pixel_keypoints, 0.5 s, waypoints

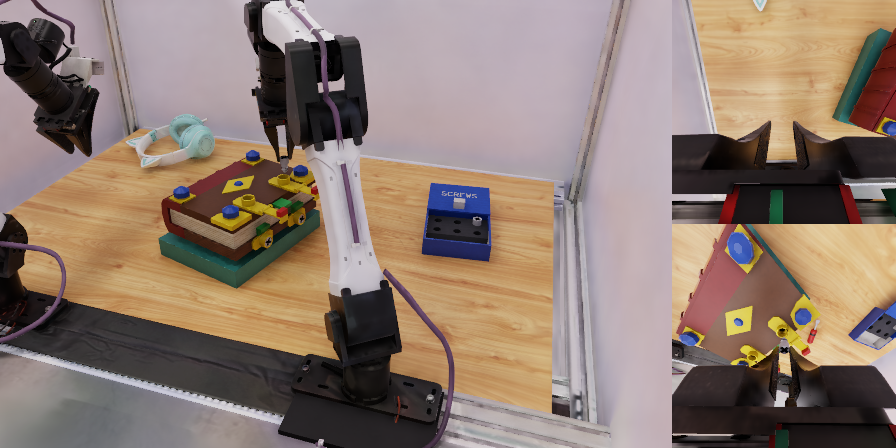R -95 -131 1055, -3 70 72, 98 -12 16, 16. L -478 -145 1095, 18 42 89, 95 16 -27, 35. Camera 623, 0 -86 -52

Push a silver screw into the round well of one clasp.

R445306501441390504452389501 L205327500259388500233381501
